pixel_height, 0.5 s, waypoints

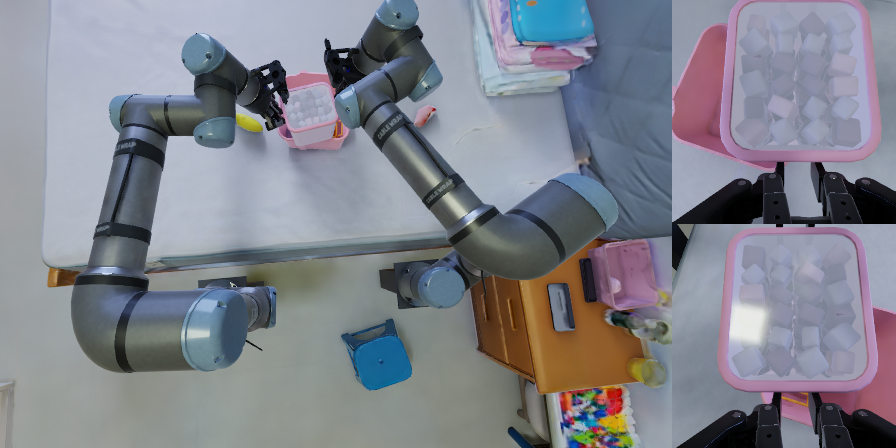R 41 812 458, -34 94 -9, -27 0 96, 27. L -119 814 414, 34 94 9, 27 0 -96, 27. Camera 1091, 4 99 14, 100 -4 0

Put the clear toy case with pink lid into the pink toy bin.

R339093279500509500499 L282102279500510499499
